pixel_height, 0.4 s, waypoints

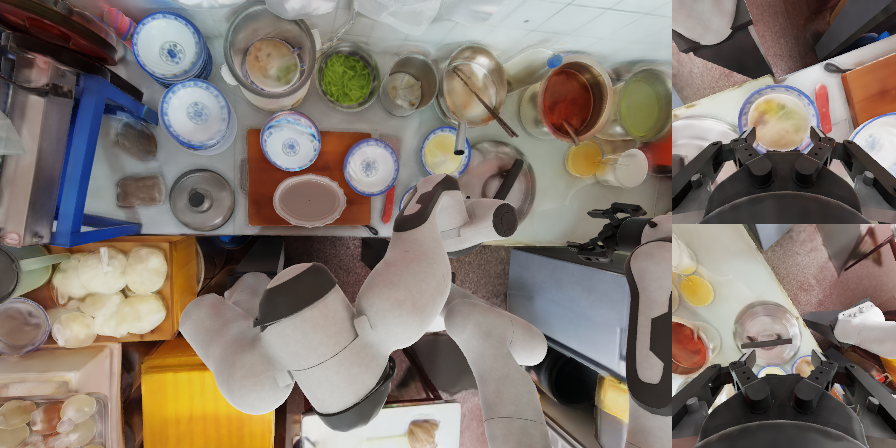R 692 619 -81, 0 100 -1, -59 -1 -80, 85. L 418 859 -54, -1 100 -2, -93 0 37, 85. Camera 969, 14 99 -9, 99 -14 0

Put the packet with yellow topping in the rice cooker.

R581230350500500500500 L432212098502499499501
